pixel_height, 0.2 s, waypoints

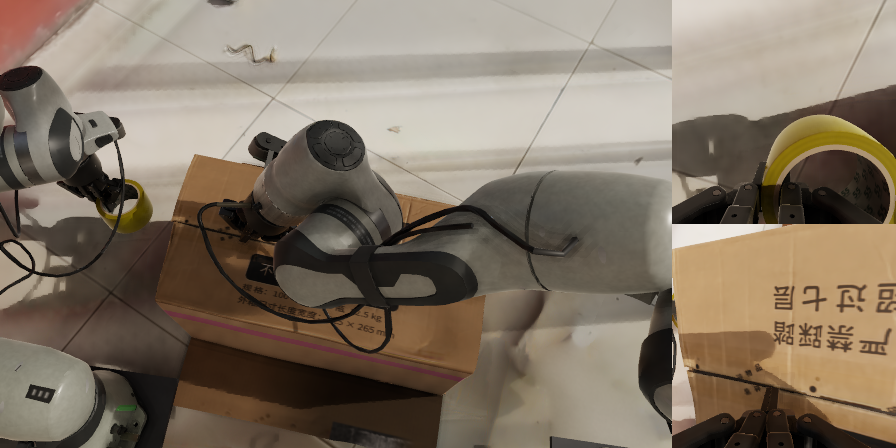R -149 853 363, -42 91 8, 88 42 -19, 0. L -468 1021 501, 4 99 -11, 98 -6 -18, 15. Camera 1151, 0 91 41, 100 0 0

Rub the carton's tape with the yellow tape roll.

R246236293501500500501 L110210151503501502485
